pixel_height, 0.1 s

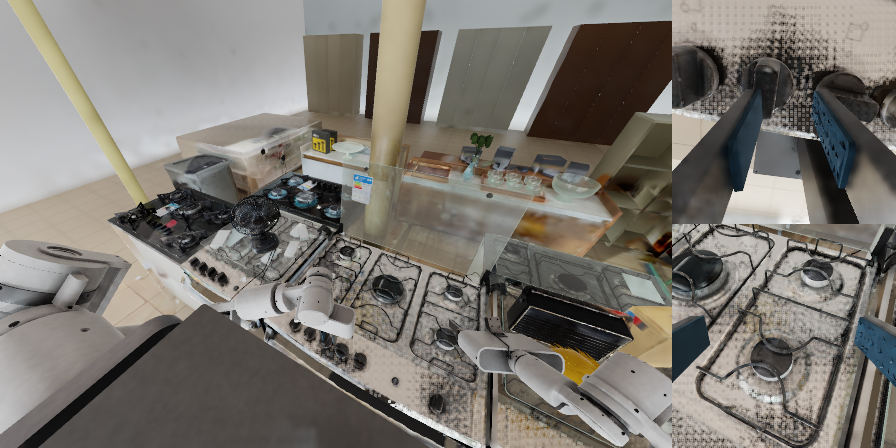R 371 603 328, 6 64 76, 100 0 -8, 94. L -26 711 350, 4 100 7, 95 -1 -33, 30. Base. Head 28 38. Camera 770, 0 60 80, 100 0 0

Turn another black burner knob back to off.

R472326168 L331339059500486500499 B500500500 E499500
